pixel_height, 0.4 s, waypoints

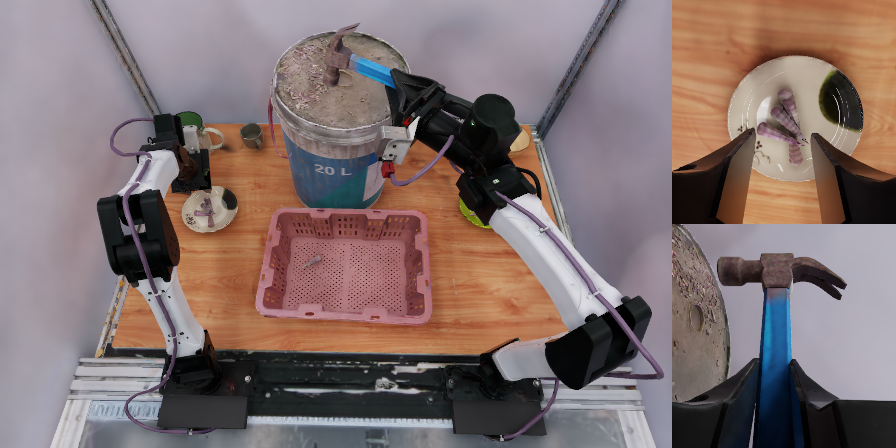R 84 483 561, -78 -14 61, 17 -99 -1, 25. L -374 880 637, -6 88 48, 99 1 12, 47. Camera 968, -2 86 51, 100 2 0

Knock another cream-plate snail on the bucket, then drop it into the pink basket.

R392083486499500500475 L205193038490503499486
